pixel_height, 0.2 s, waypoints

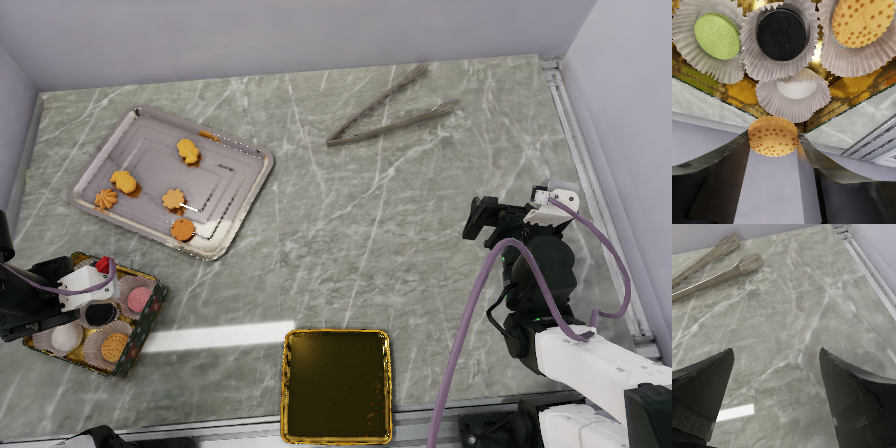R 264 672 317, 9 18 98, 99 8 -11, 83. L -474 694 151, -5 100 6, 31 7 -95, 46. Camera 790, -2 92 39, 100 2 0

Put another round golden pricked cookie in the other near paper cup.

R504206118500500500500 L040316094500502502454
